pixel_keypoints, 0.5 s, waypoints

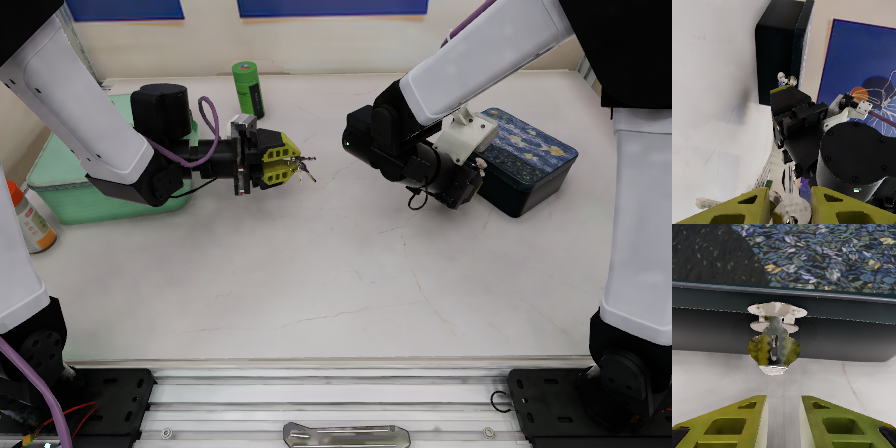R 204 -65 634, 66 7 75, 60 54 -59, 12. L -64 -99 601, 97 -6 25, 11 -78 -61, 16. Camera 477, -3 -67 -74

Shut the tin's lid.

R590415497620423496636438497 L376404500458394508457411492
